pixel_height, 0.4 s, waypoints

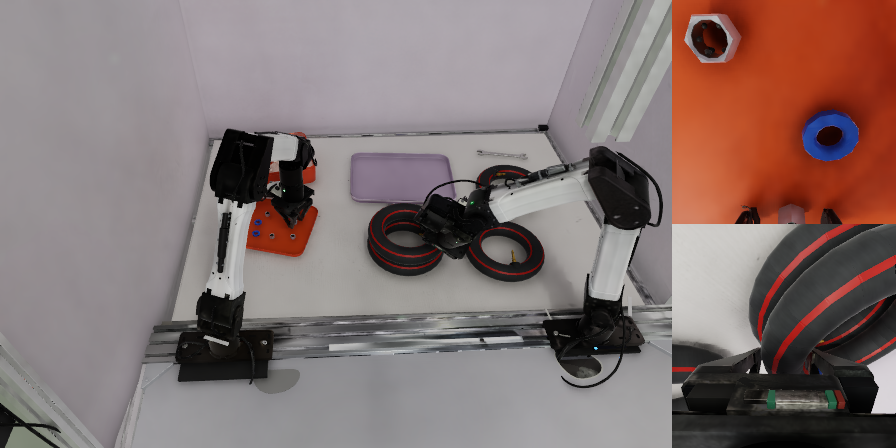R 250 869 808, -7 81 59, -85 -35 38, 43. L -110 924 935, -1 100 -2, 62 2 78, 29. Camera 939, 0 71 71, 100 0 0

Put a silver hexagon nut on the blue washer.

R438242068498498499489 L295220016500500500475
